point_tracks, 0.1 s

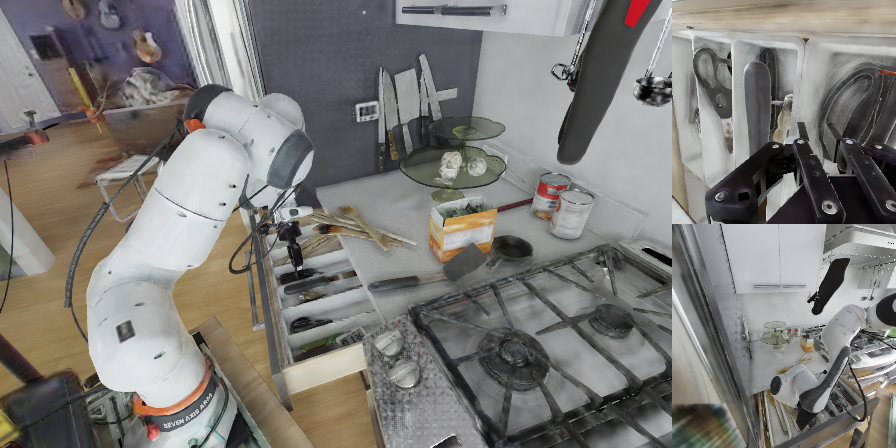R -111 155 1022, 25 97 -1, -25 8 97, 21. Camera 590, -10 -82 -57
0: (290.4, 236.5, 1.024)
1: (301.1, 274.4, 1.002)
2: (299.2, 273.5, 1.042)

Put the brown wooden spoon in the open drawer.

0: (290.5, 236.2, 1.022)
1: (301.3, 274.1, 1.001)
2: (299.4, 273.3, 1.040)
